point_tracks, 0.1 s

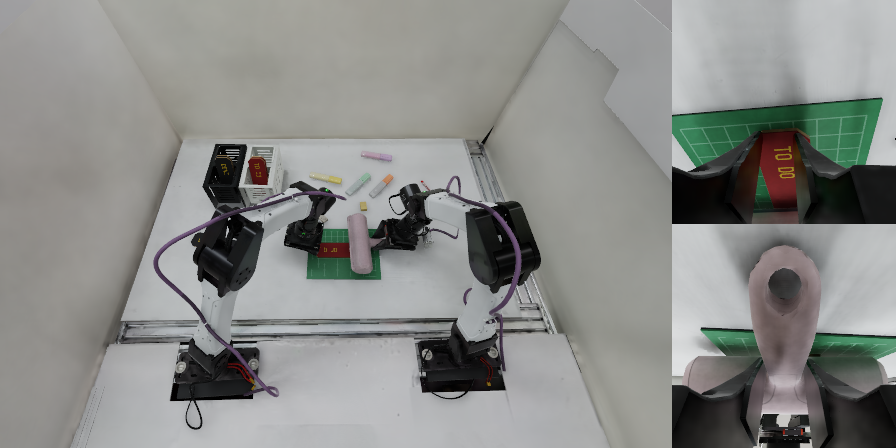R 127 57 930, -37 49 79, 6 86 -50, 29. L -68 72 927, -18 50 84, 12 -84 53, 24. Camera 852, 0 -52 -85
0: (398.9, 223.7, 0.836)
1: (376.7, 235.7, 0.943)
2: (378.7, 250.2, 0.918)
10: (318.9, 228.4, 0.826)
11: (314.7, 241.5, 0.939)
12: (312.4, 254.4, 0.916)

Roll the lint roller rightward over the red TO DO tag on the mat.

0: (412.6, 227.6, 0.838)
1: (392.5, 244.9, 0.939)
2: (393.5, 250.7, 0.929)
10: (319.0, 231.5, 0.842)
11: (314.8, 244.3, 0.955)
12: (312.4, 256.9, 0.931)
